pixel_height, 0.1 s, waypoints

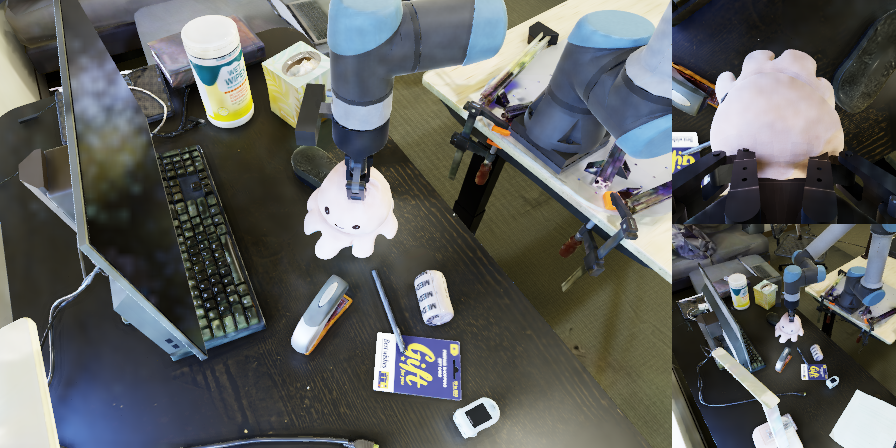R 27 548 444, 1 100 0, 13 0 99, 32. Camera 718, -1 82 57, 100 2 0

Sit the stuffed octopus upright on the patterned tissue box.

R359186172500501501469
